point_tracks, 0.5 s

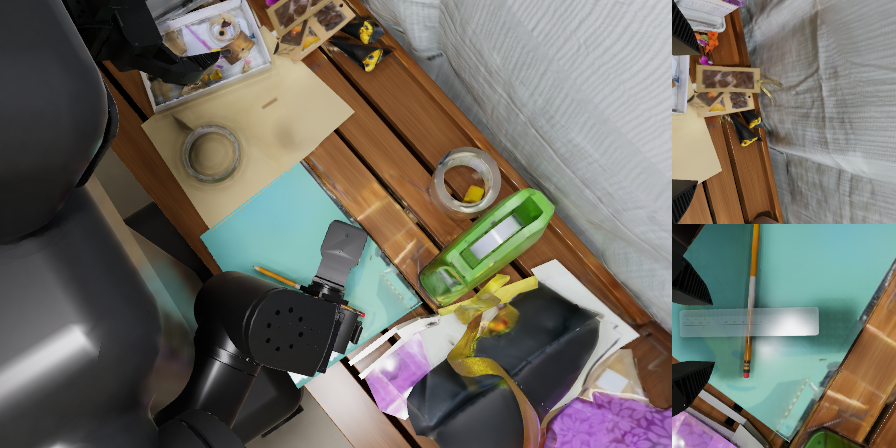R -13 135 1036, 4 9 99, 94 32 -7, 47. L -164 -260 949, 72 -24 65, 42 89 -14, 94. Camera 1119, 0 -19 -98
0: (321.8, 322.4, 0.917)
1: (304.5, 311.3, 1.038)
2: (348.6, 326.8, 1.034)
10: (126.6, 30.3, 0.871)
11: (228.0, 61.9, 0.941)
12: (192.8, -13.1, 0.957)

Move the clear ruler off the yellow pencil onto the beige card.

0: (317.7, 320.3, 0.935)
1: (300.5, 312.6, 1.056)
2: (343.9, 327.1, 1.052)
